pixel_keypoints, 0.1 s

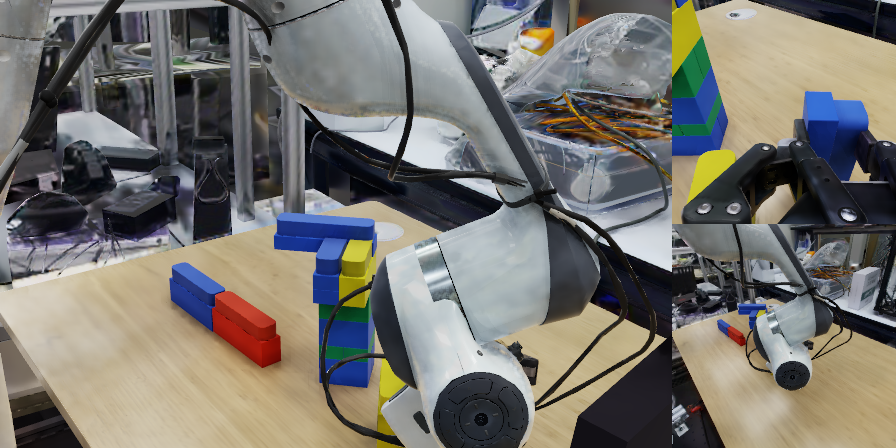R 150 145 946, 13 1 99, 98 13 -13, 36. Camera 597, 0 -93 -38

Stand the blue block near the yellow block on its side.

R652708500639674497656678503
